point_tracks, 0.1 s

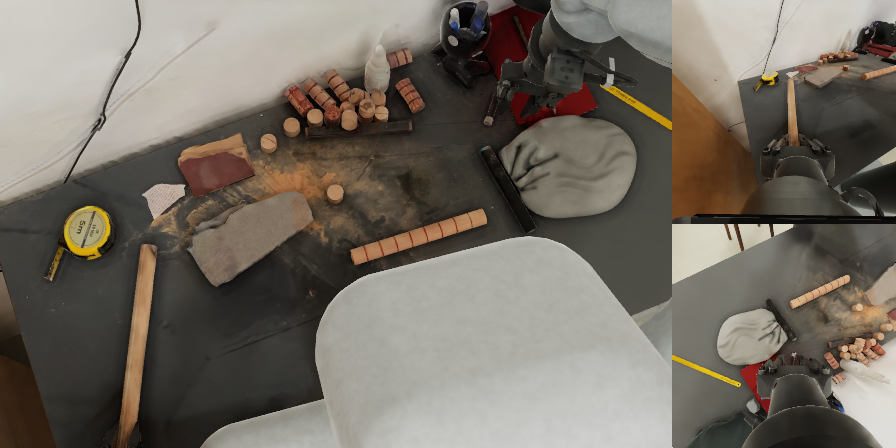R 251 -160 1384, -12 32 94, -99 -15 -8, 31. L -284 276 1327, 4 -51 86, 100 6 -2, 23. Camera 1365, 0 -27 -96
0: (539.7, 72.3, 1.271)
1: (529.9, 114.3, 1.386)
2: (495.3, 108.6, 1.382)
10: (106.1, 492.1, 1.224)
11: (143.6, 427.3, 1.326)
12: (112.1, 425.4, 1.327)

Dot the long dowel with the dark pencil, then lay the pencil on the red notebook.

0: (553.7, 49.3, 1.276)
1: (546.7, 84.9, 1.394)
2: (512.8, 87.0, 1.389)
10: (106.1, 492.1, 1.224)
11: (135.1, 426.8, 1.326)
12: (120.5, 425.9, 1.327)
